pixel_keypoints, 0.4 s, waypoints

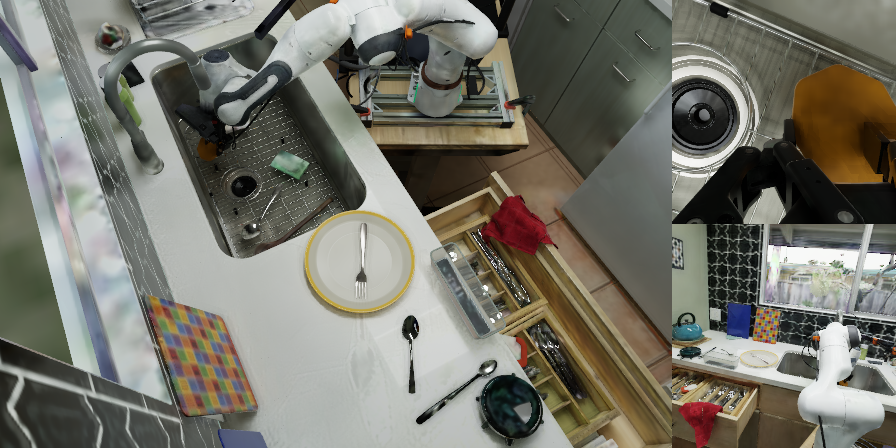R -390 -244 1563, -22 59 78, -74 -62 26, 51. Camera 1382, 0 -45 -89

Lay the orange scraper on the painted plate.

R408364429408413436399405427
